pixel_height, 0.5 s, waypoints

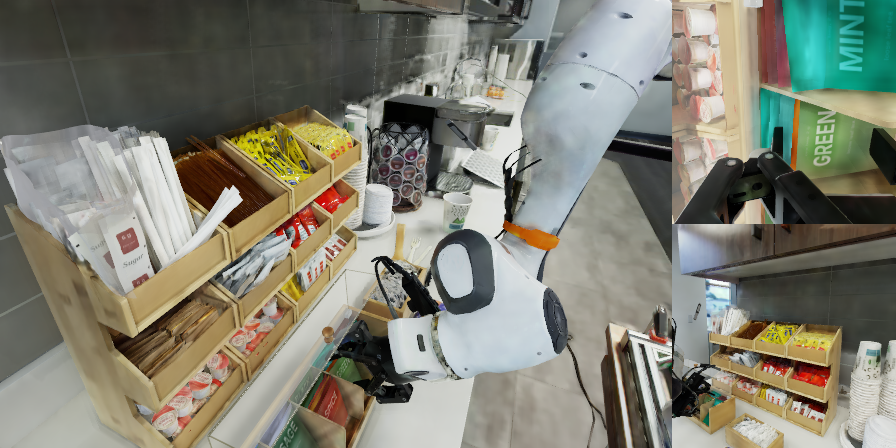R 25 513 424, -67 67 33, 60 75 -30, 66. Camera 571, 1 48 88, 100 -3 0

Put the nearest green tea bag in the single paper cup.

R346378046500500501499
